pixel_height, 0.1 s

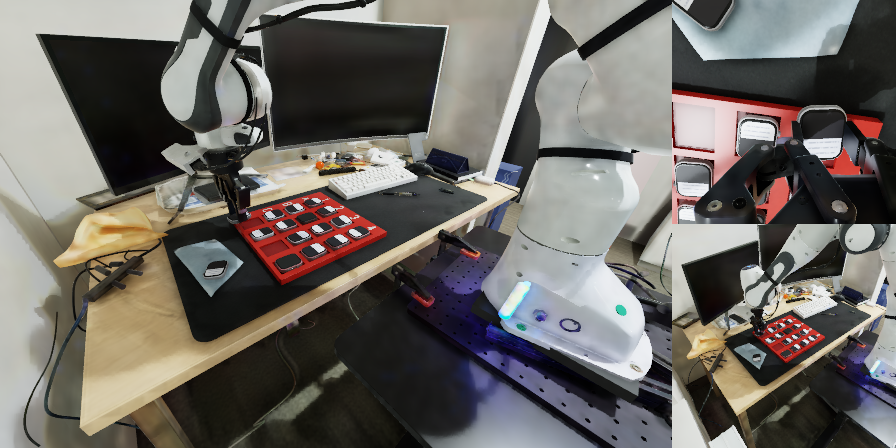R -238 312 562, 3 100 0, -70 2 71, 41. Camera 368, 0 52 86, 100 -1 0

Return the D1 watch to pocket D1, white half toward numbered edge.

R244211056500504503488
